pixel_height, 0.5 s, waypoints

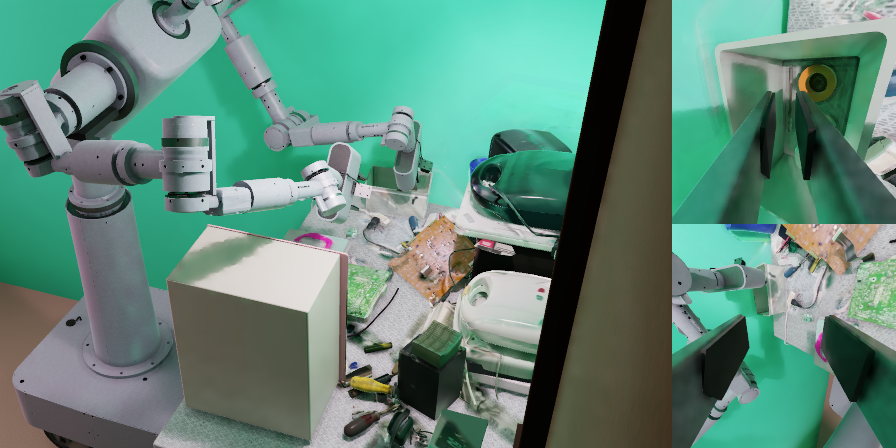R 42 1028 1525, 27 64 72, -22 77 -60, 60. L 201 1209 1840, 15 89 42, -21 45 -87, 15. Camera 1293, 0 59 81, 100 0 0

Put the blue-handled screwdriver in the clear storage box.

R356193266500500500500 L414178133483425482527
